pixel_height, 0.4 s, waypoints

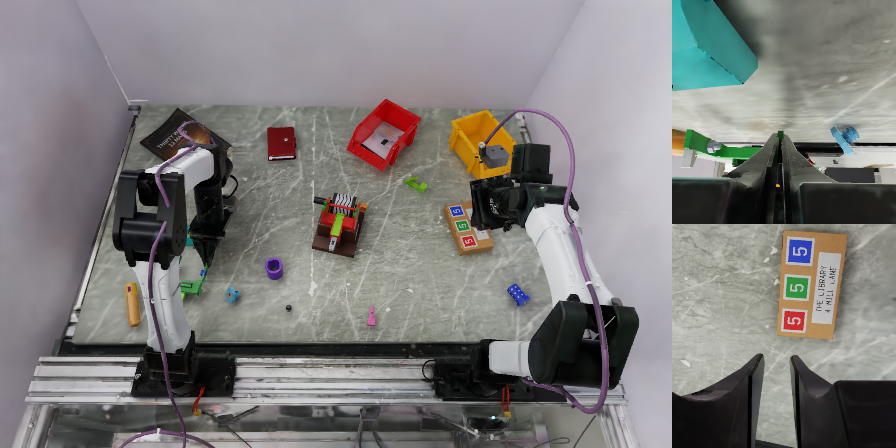R 334 801 506, -16 82 55, 96 0 27, 24. L -260 918 457, -6 93 -35, 99 2 -14, 4. Camera 953, 3 85 52, 100 -3 0

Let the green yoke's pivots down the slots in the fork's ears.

R480219151500500500499 L244218173554503490496
